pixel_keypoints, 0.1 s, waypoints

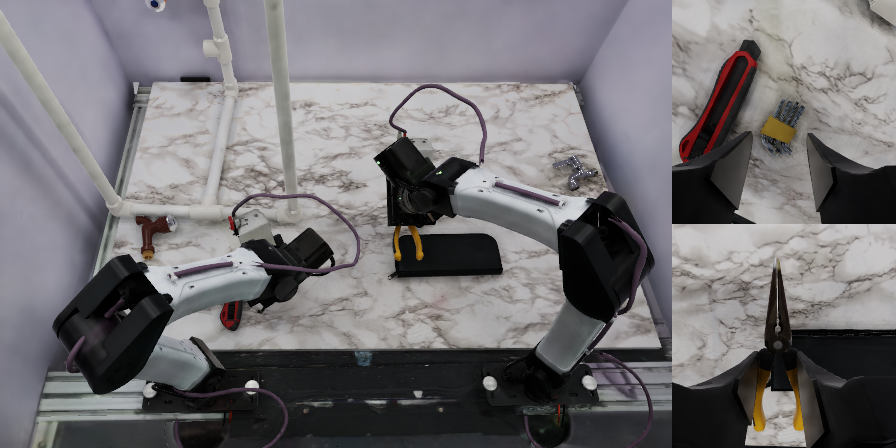R 136 -13 988, -4 -2 100, 100 -3 4, 36. L -138 110 973, -34 -10 94, 86 -44 27, 53. Camera 942, 1 -50 -86

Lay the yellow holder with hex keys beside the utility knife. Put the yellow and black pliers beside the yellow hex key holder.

R552504485534503488557502486 L436592468441560474403588470
